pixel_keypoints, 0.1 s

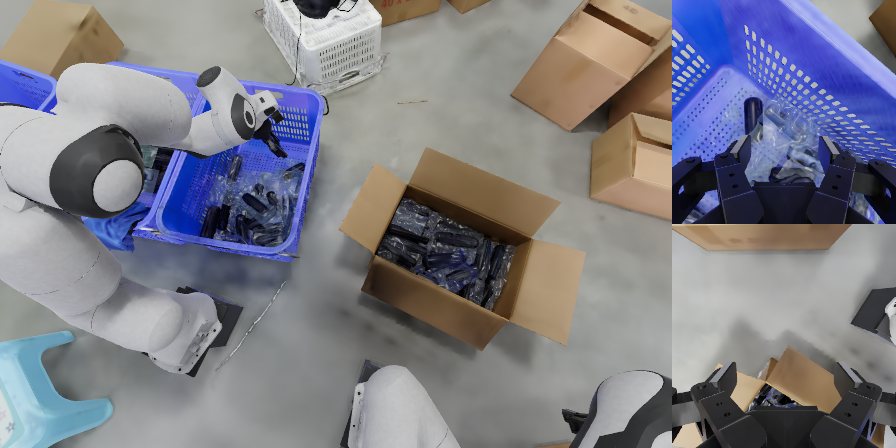R 474 350 563, 2 34 94, -99 12 -2, 85. L -185 -251 992, 33 27 90, 46 79 -40, 60. Camera 1134, 0 -33 -94

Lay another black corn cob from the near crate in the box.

R816810500781775500726786500 L421357563444398557434376556
